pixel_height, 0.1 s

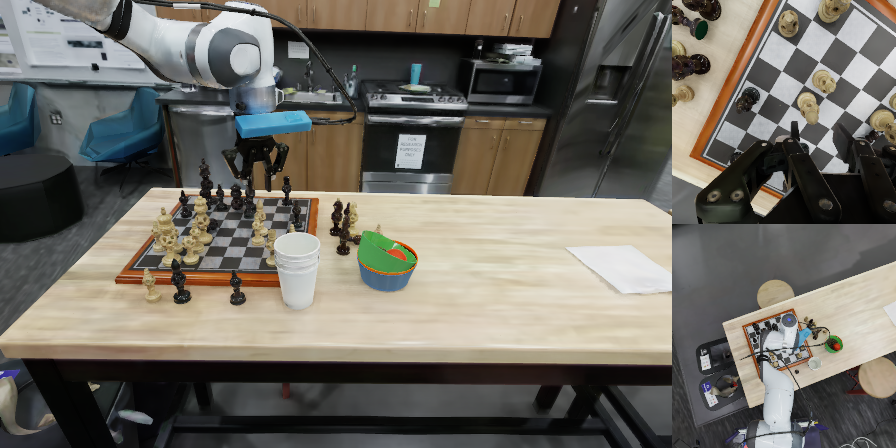R -156 333 737, 0 100 0, -86 0 -50, 39. Camera 467, 2 49 87, 100 -3 0

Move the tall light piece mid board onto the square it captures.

R259198113500500500501
